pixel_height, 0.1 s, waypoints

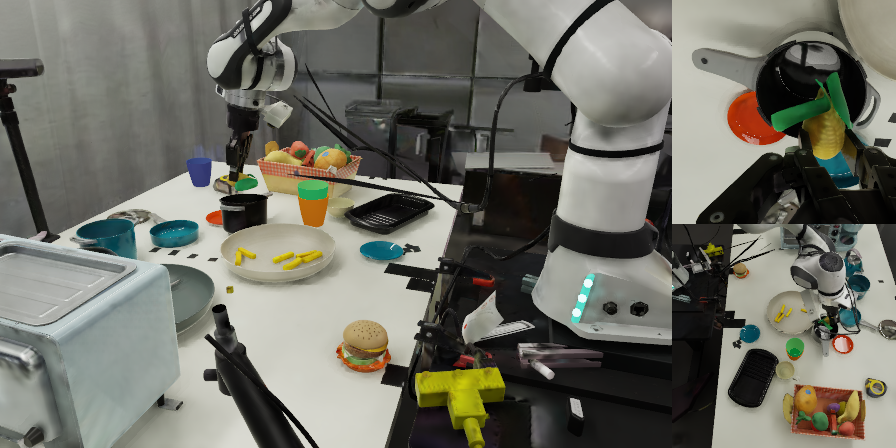R -235 354 1171, -18 98 2, -11 0 -99, 31. Camera 503, 0 38 93, 100 0 0

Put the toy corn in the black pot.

R239187116500500500469
